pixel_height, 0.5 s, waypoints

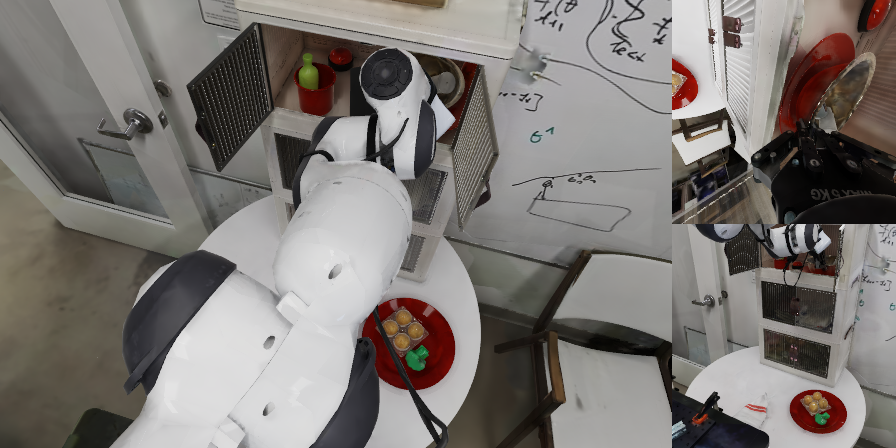R 173 619 668, 31 76 57, 2 -61 79, 10. Camera 1224, 0 84 54, 100 0 0

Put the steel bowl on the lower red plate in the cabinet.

R421112603497500499490
